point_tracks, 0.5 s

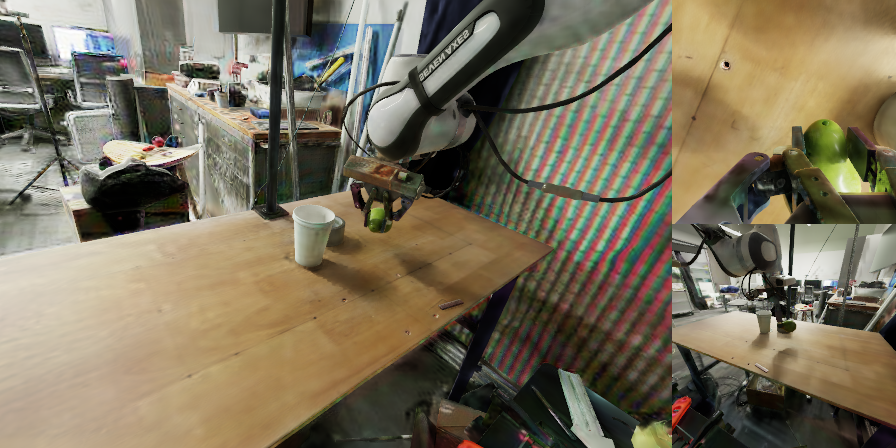R 89 0 738, -11 81 58, -91 -31 26, 33. Camera 411, 11 -89 -45
0: (385.6, 176.4, 0.669)
1: (386.5, 227.6, 0.731)
2: (364.3, 220.4, 0.745)

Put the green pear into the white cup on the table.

0: (370.2, 127.8, 0.686)
1: (349.2, 179.2, 0.668)
2: (340.8, 176.0, 0.675)
